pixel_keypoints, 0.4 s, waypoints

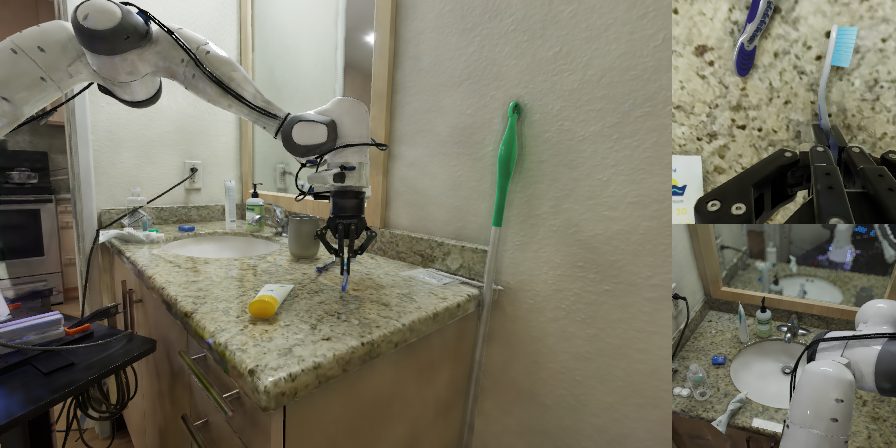R 19 94 709, -3 100 7, 100 3 0, 8. Camera 228, 3 -99 -15

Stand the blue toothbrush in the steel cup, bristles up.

R502410492493487560503487561
